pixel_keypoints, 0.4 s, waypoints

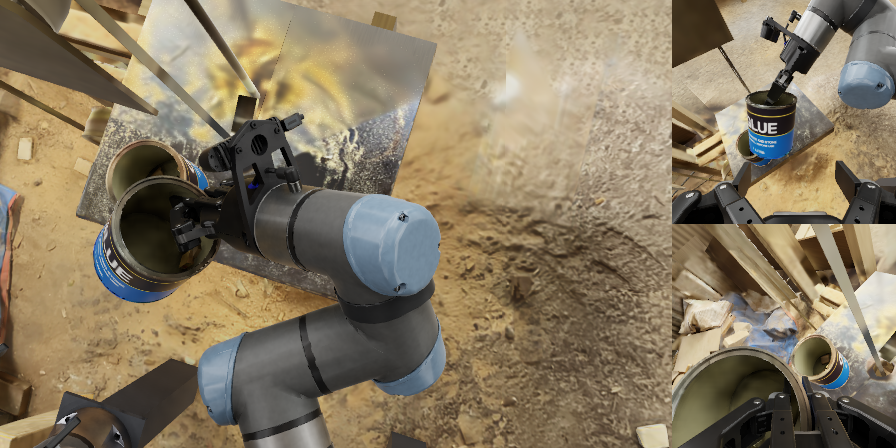R -168 -25 710, -71 -14 69, 66 -47 59, 16. L -263 143 566, 43 -46 78, 67 74 6, 87. Camera 1620, -9 0 -100

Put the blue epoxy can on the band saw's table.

R496471637450471662459453638 L110879500
